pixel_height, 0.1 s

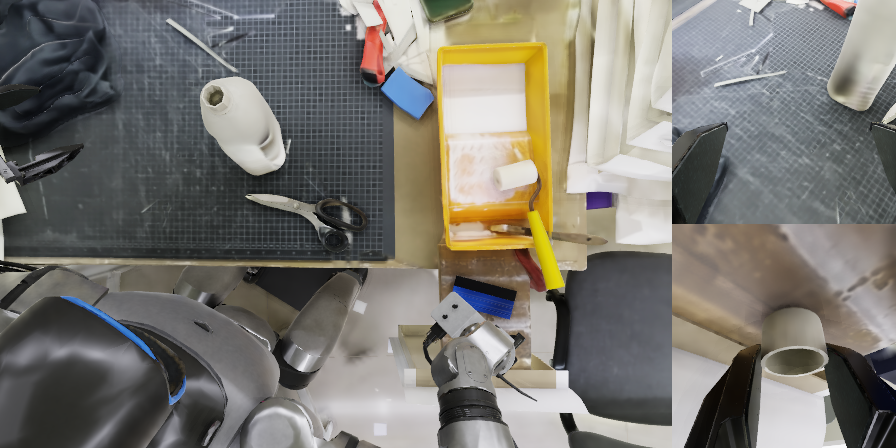R 203 677 -193, 31 91 -29, 70 -1 71, 31. L -355 492 122, 62 61 49, 63 -2 -78, 82. Camera 698, -5 100 0, 100 5 0

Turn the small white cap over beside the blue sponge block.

R493356034500500501469 L051121206
